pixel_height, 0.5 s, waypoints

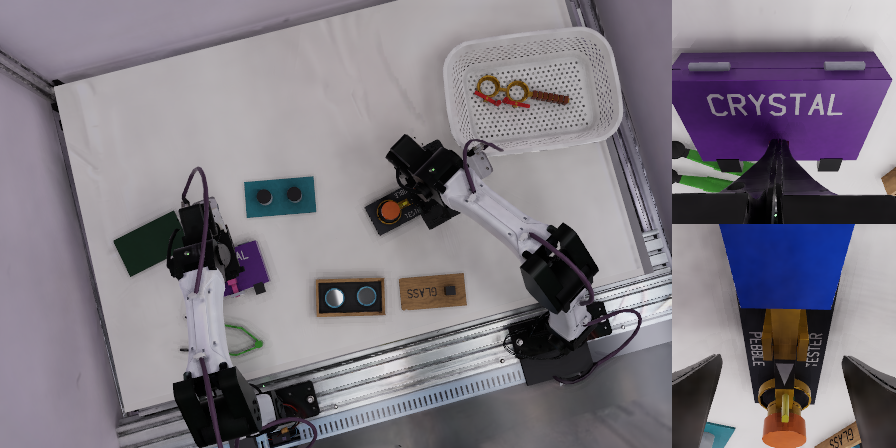R 168 1277 169, 14 99 8, 48 1 -88, 85. L -213 1267 17, -3 100 8, 94 0 33, 0. Camera 1322, 0 100 9, 100 0 0

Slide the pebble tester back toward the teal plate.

R416199020499501499501
